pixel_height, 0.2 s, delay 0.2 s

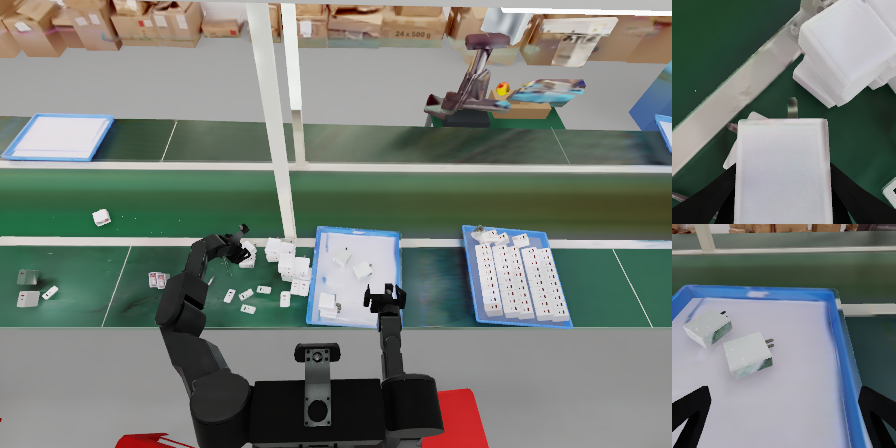R 195 1222 568, -2 33 94, 100 2 2, 99. L -331 1242 727, 38 85 38, 71 0 -70, 55. Camera 1338, 2 82 57, 100 -2 0

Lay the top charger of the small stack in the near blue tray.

R382287117 L257247148501529508497
